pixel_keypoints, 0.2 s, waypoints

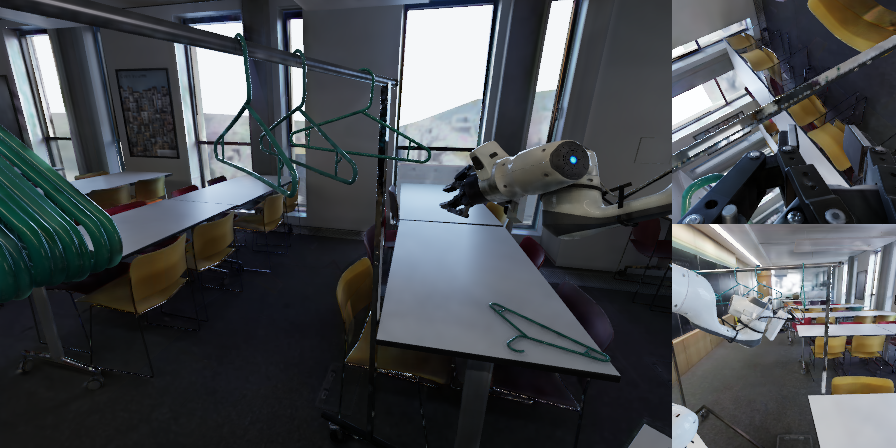R 293 -70 887, -31 11 95, -26 94 -19, 40. Camera 749, 1 -95 -30

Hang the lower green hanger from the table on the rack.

R689480543654490537649512526
